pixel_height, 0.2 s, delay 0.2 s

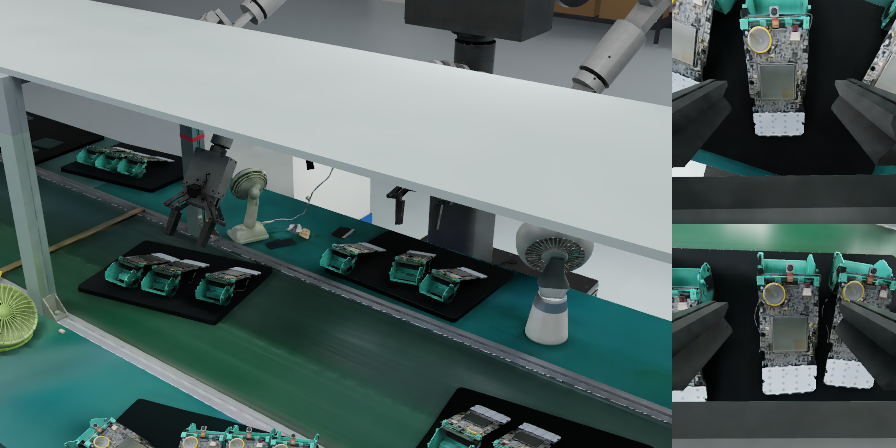R -334 828 1651, -34 81 -48, -89 -10 45, 73. L 184 827 1719, -9 94 -32, -94 2 35, 72. Camera 934, 0 43 90, 100 0 0

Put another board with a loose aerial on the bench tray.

R181248087500500500502 L418235088500499500502
